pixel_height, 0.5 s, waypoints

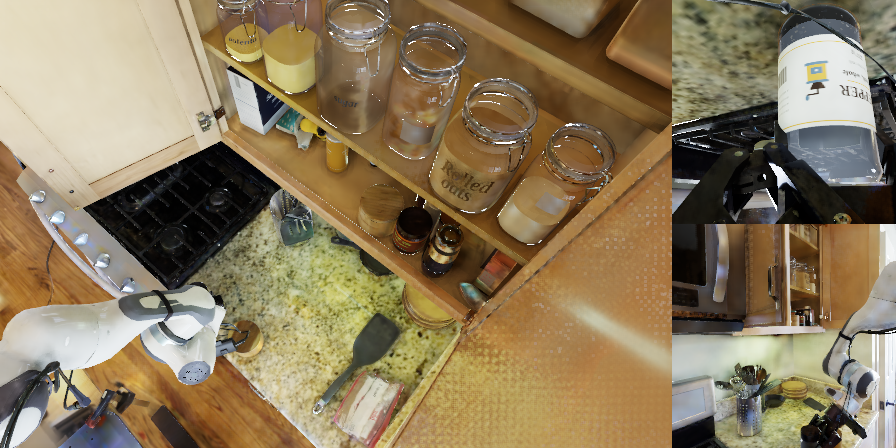R -381 1266 407, -23 67 71, -95 0 -31, 59. Camera 1361, 1 89 46, 100 -1 0

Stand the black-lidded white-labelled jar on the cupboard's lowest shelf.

R196294140499500500460
